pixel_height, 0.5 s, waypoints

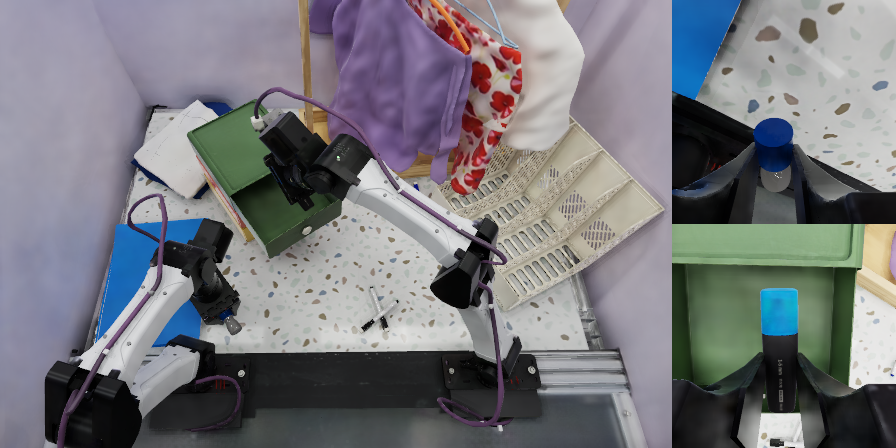R -78 720 477, -36 75 56, 80 -5 60, 26. L -228 892 267, -7 99 8, 79 1 62, 26. Camera 973, 1 88 48, 100 -1 0

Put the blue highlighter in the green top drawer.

R296193212496505490474 L225313082500501500474
